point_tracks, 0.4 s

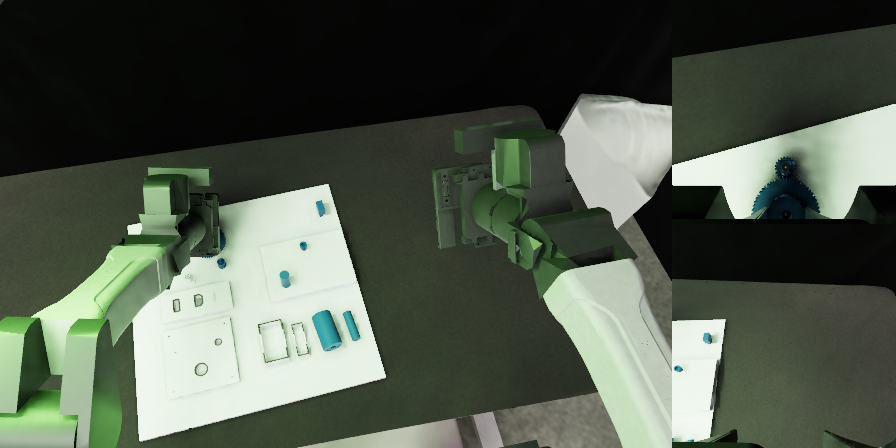R 180 -2 705, -14 -25 96, 98 -17 10, 74. L -231 27 904, 2 -24 97, 100 3 -2, 30. Camera 827, 0 -51 -86
0: (507.5, 248.7, 0.591)
1: (434.4, 228.2, 0.701)
2: (499.7, 216.8, 0.710)
10: (183.3, 260.1, 0.788)
11: (218.7, 239.5, 0.904)
12: (190.7, 238.7, 0.905)

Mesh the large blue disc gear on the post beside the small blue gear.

0: (507.4, 248.7, 0.591)
1: (434.4, 228.2, 0.701)
2: (499.7, 216.8, 0.710)
10: (185.3, 256.1, 0.790)
11: (212.0, 239.8, 0.908)
12: (200.7, 239.5, 0.908)
